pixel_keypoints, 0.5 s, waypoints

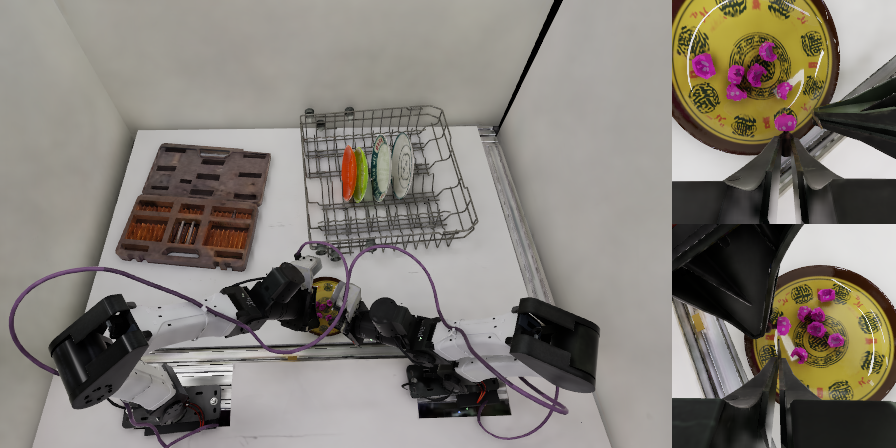R -7 226 953, -84 -10 53, 40 -77 49, 2. L -51 222 952, 56 15 81, 80 13 -58, 10. Camera 984, 2 -53 -85

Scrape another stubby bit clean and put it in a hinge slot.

R543663500496648501498639497 L446643499485640500479637494
